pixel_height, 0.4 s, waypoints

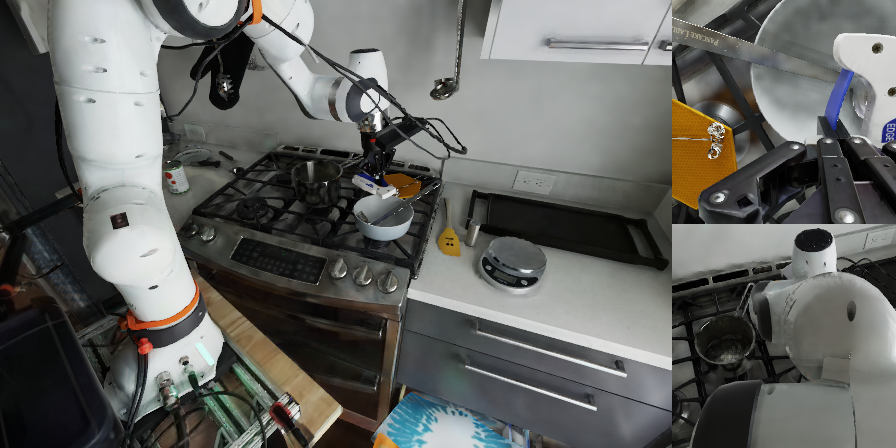R 115 460 841, 16 98 7, -77 17 -61, 3. Camera 656, -1 59 81, 100 2 0

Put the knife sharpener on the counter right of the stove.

R434210167506519500497
